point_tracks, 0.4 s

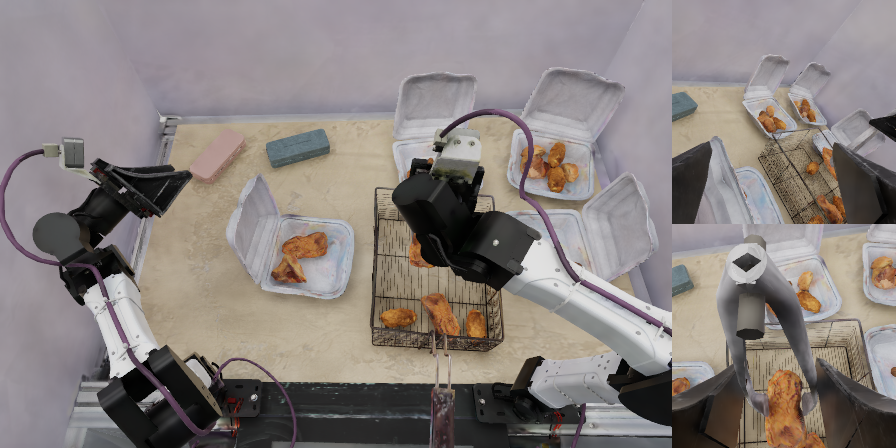R 167 -63 774, 16 -65 75, 99 13 -10, 51. L -268 -85 769, 60 -76 25, 57 19 -80, 87. Camera 986, -5 -50 -87
0: (437.8, 234.2, 0.685)
1: (415.8, 183.3, 0.778)
2: (459.4, 188.4, 0.771)
10: (119.5, 227.8, 0.739)
11: (182.1, 175.5, 0.726)
12: (163.0, 169.0, 0.812)

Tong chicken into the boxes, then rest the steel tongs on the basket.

0: (415.3, 232.4, 0.680)
1: (393.6, 182.9, 0.770)
2: (421.3, 183.0, 0.769)
10: (119.5, 227.9, 0.739)
11: (182.3, 175.5, 0.726)
12: (162.9, 169.0, 0.813)
